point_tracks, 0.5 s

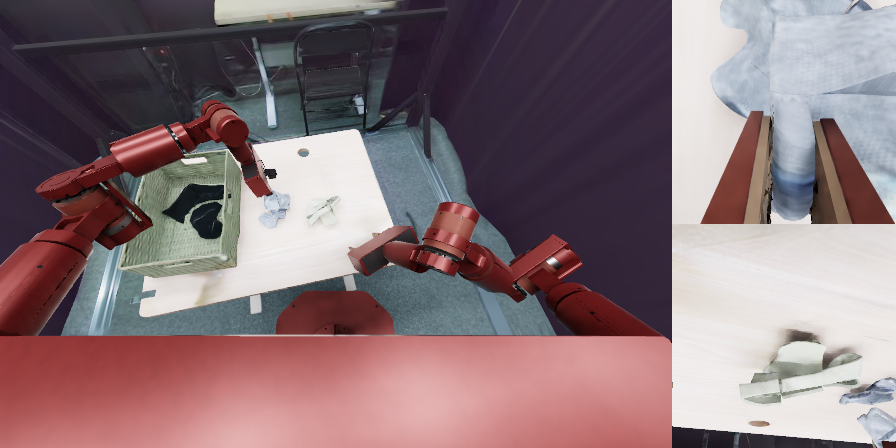R 77 54 618, -27 -2 96, -85 47 -23, 69. L -221 -106 746, 14 47 87, 37 79 -49, 9. Base. Head 0 64. Camera 701, 0 -44 -90
0: (385.7, 249.6, 0.503)
1: (377.7, 235.8, 0.629)
2: (350.6, 252.1, 0.608)
10: (251.2, 166.3, 0.642)
11: (269.4, 194.9, 0.739)
12: (267.4, 188.5, 0.753)
base: (0.000, 0.000, 0.000)
head: (0.000, 1.120)

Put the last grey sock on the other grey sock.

0: (385.7, 249.6, 0.503)
1: (377.6, 235.8, 0.629)
2: (350.7, 252.0, 0.608)
10: (252.6, 169.2, 0.654)
11: (270.0, 196.0, 0.754)
12: (268.7, 191.6, 0.764)
base: (0.000, 0.000, -0.001)
